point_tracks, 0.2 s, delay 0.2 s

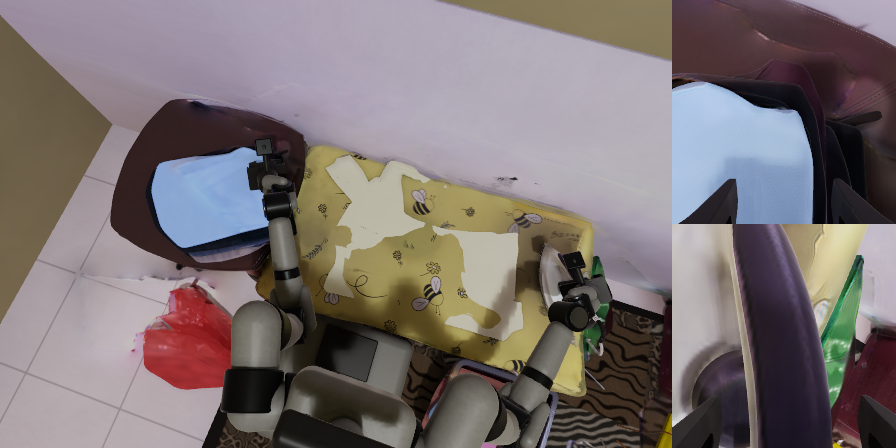R 682 170 1068, 43 -10 90, 85 -30 -43, 58. L -207 -173 1096, -26 -54 80, 97 -15 21, 40. Camera 1181, 0 -28 -96
0: (587.3, 296.6, 0.960)
1: (564.7, 288.1, 1.085)
2: (596.1, 281.8, 1.051)
10: (269.0, 182.7, 1.000)
11: (274.4, 162.4, 1.103)
12: (253.3, 164.9, 1.090)

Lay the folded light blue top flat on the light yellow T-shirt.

0: (587.4, 296.7, 0.960)
1: (564.6, 288.3, 1.085)
2: (596.3, 281.9, 1.051)
10: (271.0, 184.3, 1.011)
11: (276.5, 164.0, 1.113)
12: (255.6, 166.4, 1.101)
